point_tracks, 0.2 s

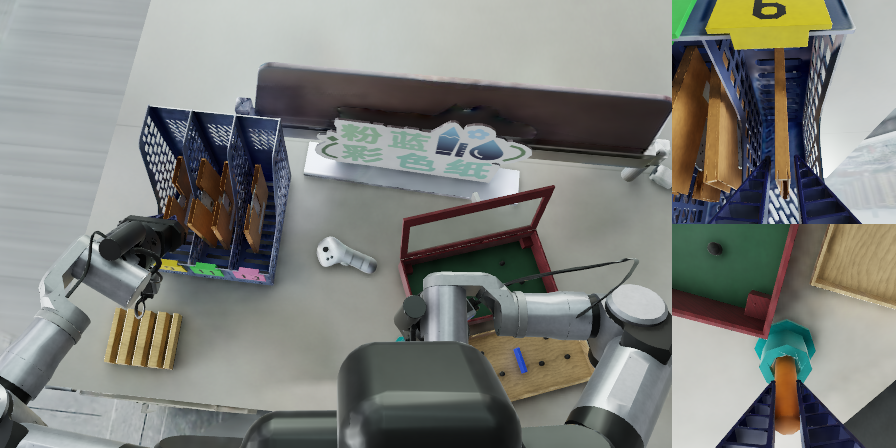R 149 240 1165, -1 33 94, 51 81 -28, 18. L -333 -10 1181, 7 -24 97, -99 -12 4, 21. Camera 1255, 0 -33 -94
0: (420.9, 337.7, 1.051)
1: (407.0, 338.3, 1.170)
2: (417.7, 355.2, 1.159)
10: (144.9, 234.7, 1.065)
11: (157.7, 217.6, 1.182)
12: (178.1, 220.1, 1.180)

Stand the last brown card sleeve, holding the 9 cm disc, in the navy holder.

0: (420.3, 338.3, 1.051)
1: (403.8, 334.9, 1.172)
2: (419.8, 359.9, 1.157)
10: (144.7, 234.7, 1.065)
11: (157.4, 217.7, 1.182)
12: (178.2, 220.1, 1.180)
